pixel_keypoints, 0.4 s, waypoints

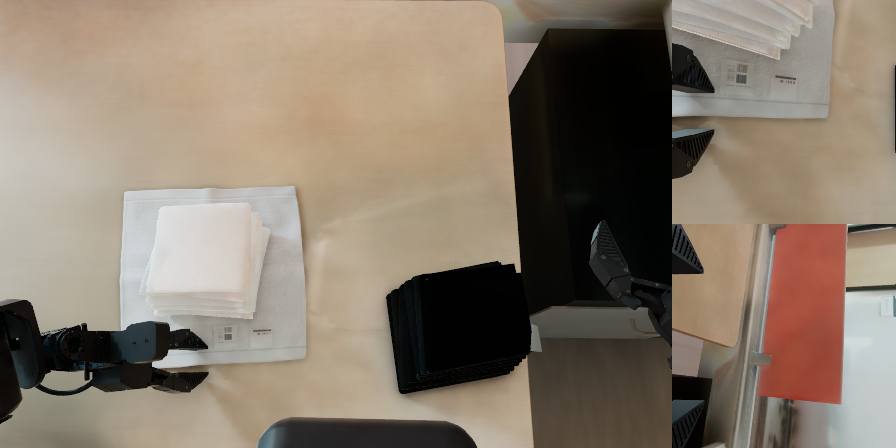R 377 -24 726, -20 -83 52, 98 -22 3, 108. L -219 216 914, 49 21 85, 8 96 -28, 35. Camera 962, 0 -28 -96

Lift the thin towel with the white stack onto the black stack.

R822578510727476510808447525 L296705476358734477355676481
